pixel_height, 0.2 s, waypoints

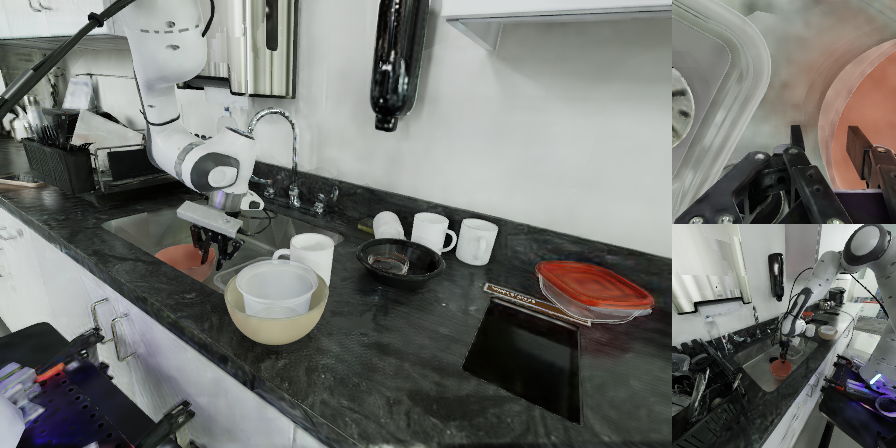R -286 425 758, -24 97 3, -96 -24 15, 35. Camera 490, 3 36 93, 100 -8 0

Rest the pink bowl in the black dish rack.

R212262067500500500465
